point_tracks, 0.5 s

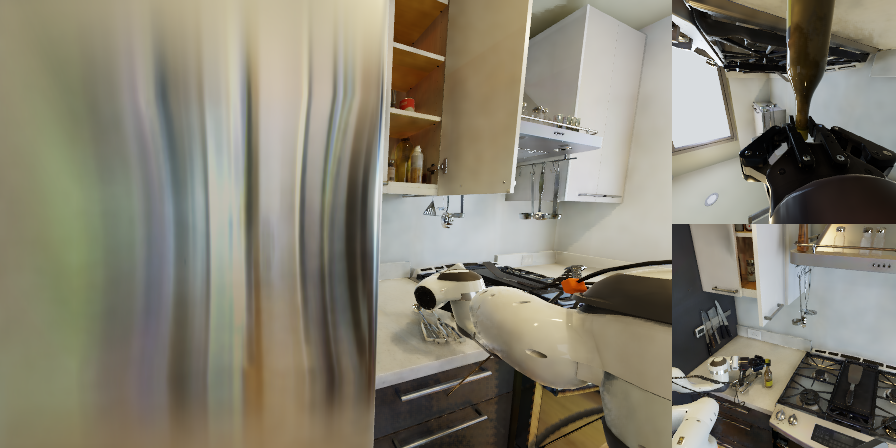R 501 198 836, 72 -4 69, -70 -8 71, 26. Camera 444, 2 -100 -9
0: (451.1, 280.2, 0.752)
1: (467.7, 274.8, 0.819)
2: (454.7, 272.0, 0.852)

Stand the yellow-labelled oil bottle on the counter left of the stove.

0: (451.4, 280.5, 0.750)
1: (465.1, 274.4, 0.824)
2: (457.6, 272.8, 0.843)
